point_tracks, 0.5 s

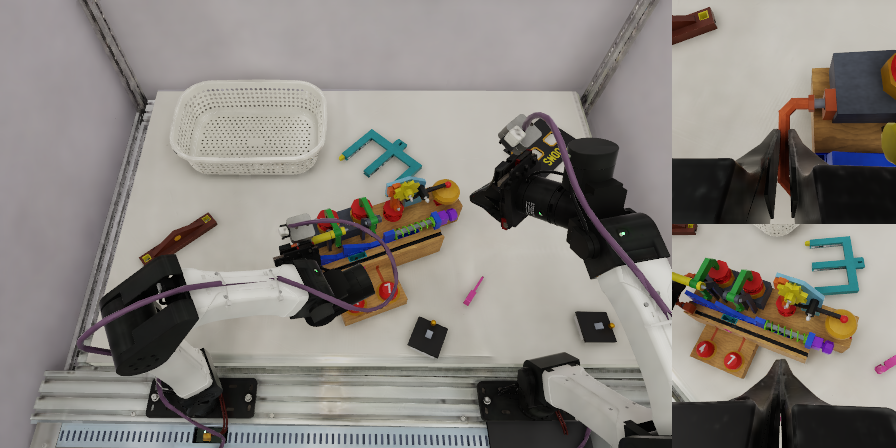R 226 -46 795, -63 -33 70, 73 -55 40, 0. L -89 70 961, -36 -53 77, 93 -27 25, 8. Camera 958, -1 -50 -86
0: (546.0, 219.9, 0.711)
1: (472.7, 198.6, 0.791)
2: (480.4, 192.0, 0.799)
10: (309.9, 300.0, 0.869)
11: (297.1, 257.8, 0.965)
12: (283.4, 261.9, 0.958)

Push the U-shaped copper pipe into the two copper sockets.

0: (545.9, 219.9, 0.711)
1: (472.6, 198.6, 0.791)
2: (480.3, 192.0, 0.799)
10: (313.3, 299.4, 0.869)
11: (299.3, 257.1, 0.963)
12: (289.5, 260.3, 0.959)
